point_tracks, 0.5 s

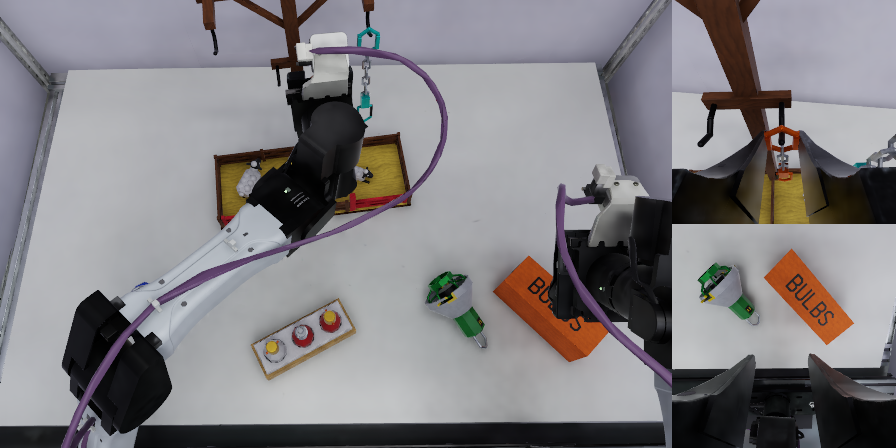R 299 82 661, 1 -14 99, 100 -1 -1, 47. L -26 -198 745, -12 -89 45, 99 -12 3, 27. Camera 899, -2 -37 -93
0: (625.6, 320.0, 0.542)
1: (547.3, 290.0, 0.661)
2: (601.4, 289.5, 0.660)
10: (327.6, 154.0, 0.691)
11: (334.4, 81.8, 0.746)
12: (301.3, 85.6, 0.744)

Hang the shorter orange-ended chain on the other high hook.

0: (625.6, 320.1, 0.542)
1: (547.1, 290.1, 0.661)
2: (601.9, 289.4, 0.660)
10: (323.1, 175.4, 0.643)
11: (320.0, 97.8, 0.697)
12: (304.6, 99.7, 0.696)
